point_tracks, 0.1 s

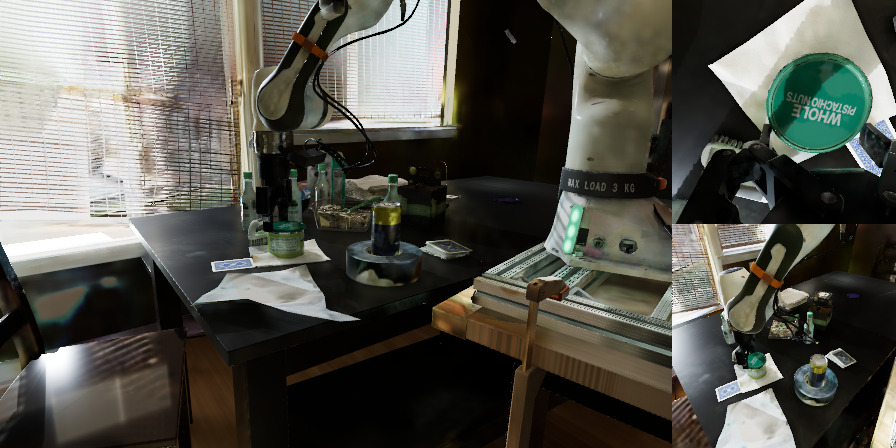R -138 6 969, 0 97 25, -27 24 -93, 82. Camera 309, 0 -97 -24
0: (274.6, 174.9, 0.940)
1: (284.7, 221.5, 1.017)
2: (266.9, 232.2, 0.921)

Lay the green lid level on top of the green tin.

0: (273.3, 173.2, 0.937)
1: (281.0, 222.1, 0.995)
2: (269.8, 228.6, 0.937)
